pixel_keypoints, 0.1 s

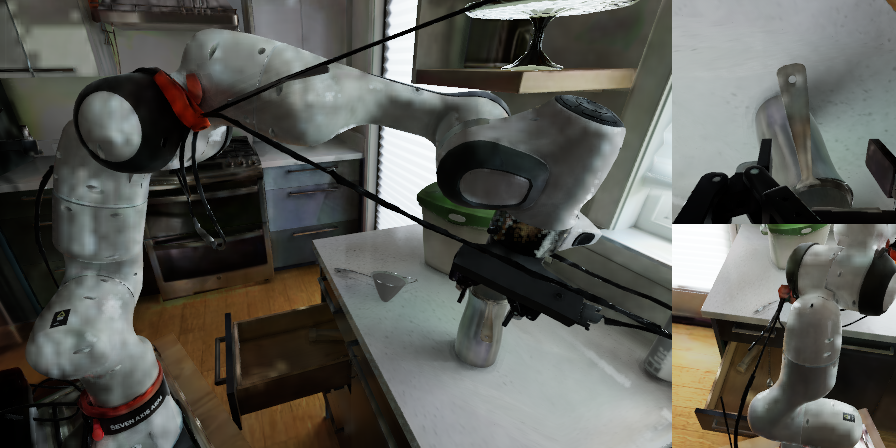R 249 144 556, -2 76 65, -80 -40 45, 71. Camera 546, -1 -90 -44

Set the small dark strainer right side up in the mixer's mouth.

R689591434672664491630605481
